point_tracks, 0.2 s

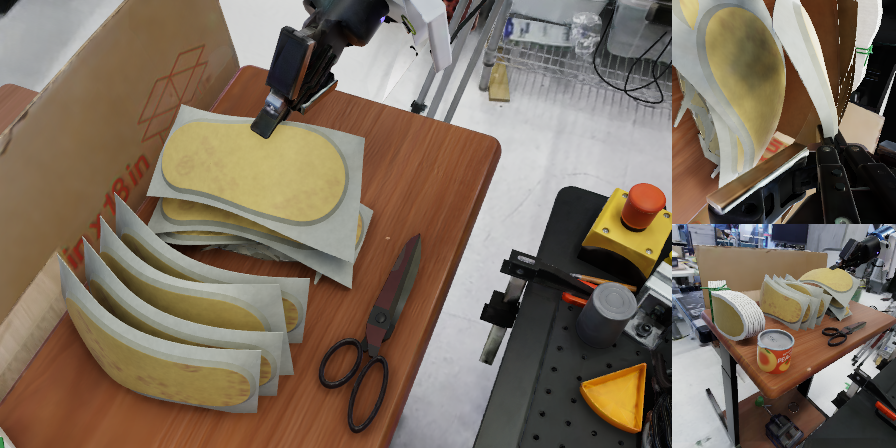R -66 -95 729, -56 83 0, -18 -12 -98, 5. Camera 670, 0 -59 -81
0: (337.1, 21.6, 0.728)
1: (271.2, 128.2, 0.741)
2: (264.2, 121.8, 0.717)

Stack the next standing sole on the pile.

0: (330.9, 36.1, 0.755)
1: (267.1, 138.6, 0.758)
2: (262.1, 132.9, 0.738)
